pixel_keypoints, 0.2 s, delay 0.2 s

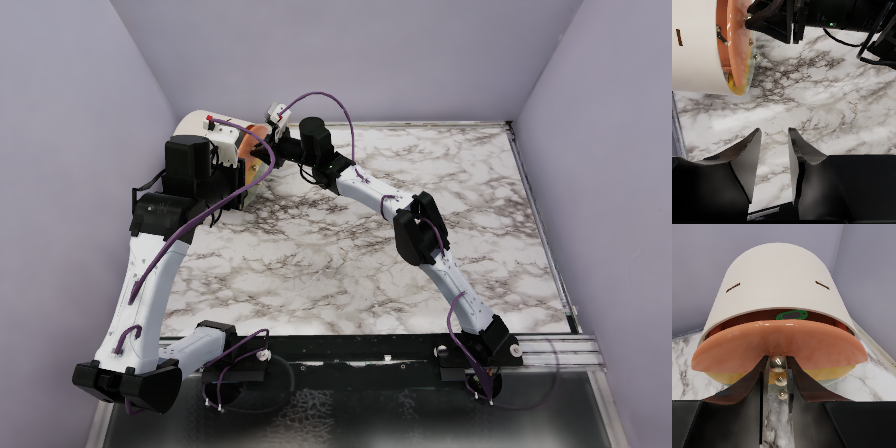R -205 -195 953, -93 -30 21, 36 -80 47, 19. L -209 -75 775, 19 -38 91, 97 20 -12, 30. Camera 954, 0 -50 -87

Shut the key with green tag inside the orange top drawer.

R457404504412391507418378502 L372476500413450500389443500
